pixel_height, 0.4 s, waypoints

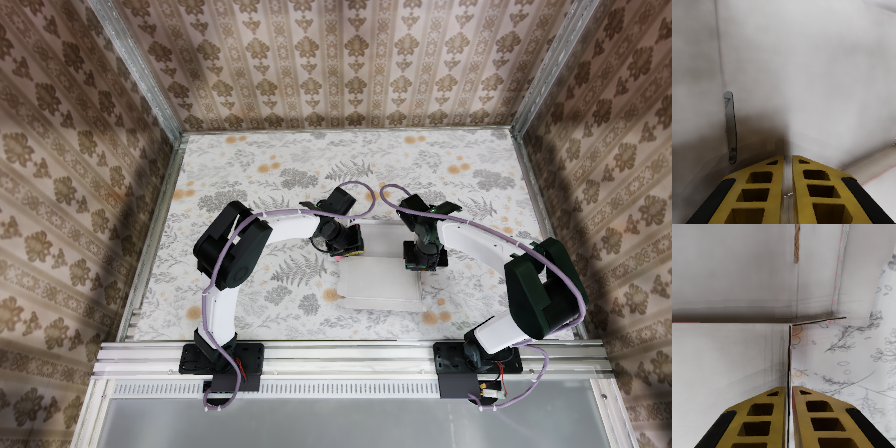R 190 887 384, 2 100 2, 100 -2 -4, 2. L 33 932 459, 51 86 2, 86 -51 4, 0. Camera 946, -3 86 50, 100 3 0

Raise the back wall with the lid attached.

R421266064483501500498 L354250007500498505500
